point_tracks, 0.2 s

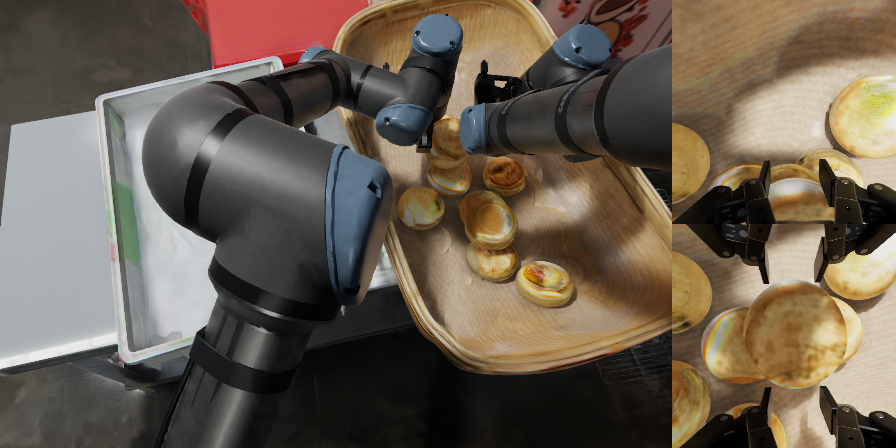R 305 -177 993, -22 28 94, 8 -95 30, 48. L 181 -184 999, 9 31 95, 8 -95 30, 49. Camera 894, -1 -45 -89
0: (513.5, 111.1, 0.881)
1: (481.2, 154.4, 0.983)
2: (480.9, 125.5, 1.003)
10: (426.6, 105.9, 0.885)
11: (422.0, 122.6, 1.009)
12: (421.2, 151.6, 0.988)

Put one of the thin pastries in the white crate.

0: (512.7, 112.3, 0.886)
1: (480.7, 155.3, 0.988)
2: (480.3, 126.4, 1.008)
10: (426.4, 106.5, 0.889)
11: (421.9, 123.0, 1.012)
12: (421.1, 152.0, 0.992)
